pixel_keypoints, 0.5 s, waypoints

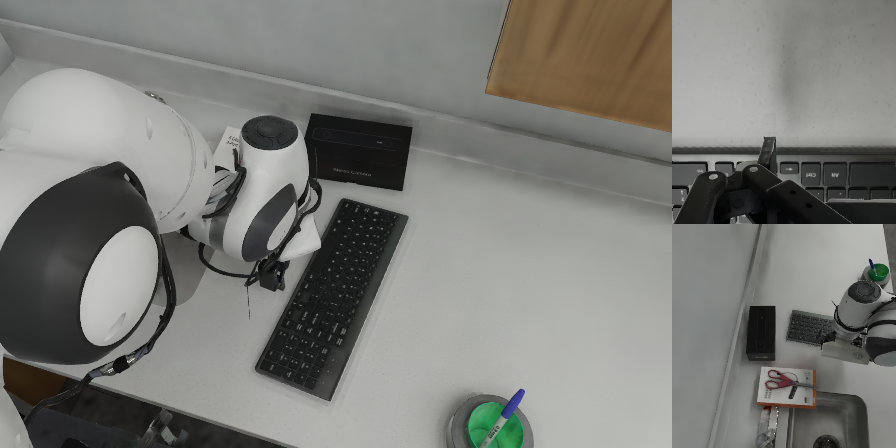R -79 71 992, 0 54 84, 39 -78 49, 82. Camera 911, 0 -54 -84

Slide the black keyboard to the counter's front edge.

R451517525444604524468538521
